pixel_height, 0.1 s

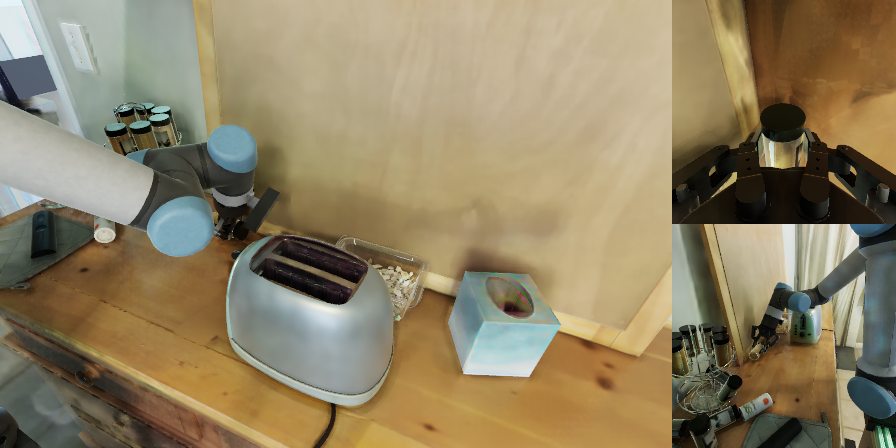R -213 477 657, -22 87 45, -38 35 -86, 40. Camera 526, 3 57 82, 100 -5 0

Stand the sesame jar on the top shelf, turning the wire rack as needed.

R230219073499500494460
